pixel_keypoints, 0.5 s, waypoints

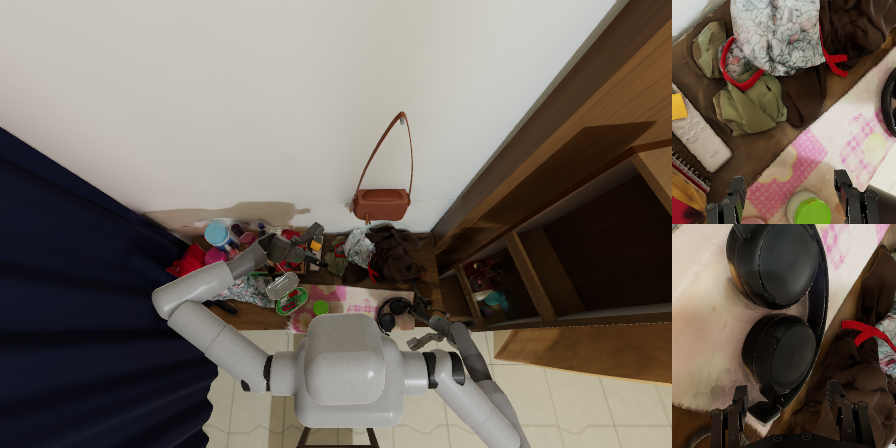R 306 363 1221, -53 -16 83, -55 -68 -48, 65. L -64 145 1133, 50 24 83, 72 42 -55, 71. Camera 1323, -2 -37 -93

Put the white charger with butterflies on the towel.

R603648439583639447573619441 L466547500493563497476545503
